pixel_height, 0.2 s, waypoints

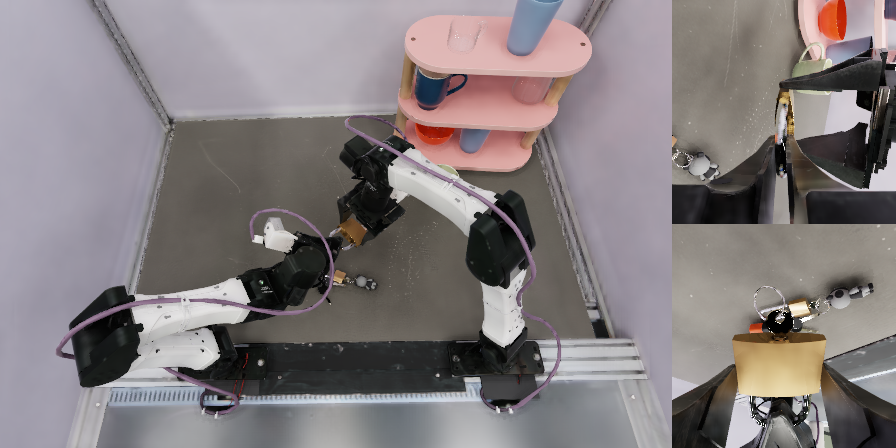R 16 828 439, -13 99 0, 67 9 -74, 66. L -35 810 400, 26 39 88, 43 -87 26, 9. Camera 975, -3 88 48, 100 4 0

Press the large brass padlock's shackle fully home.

R355231148497498502459 L331246168496503500519
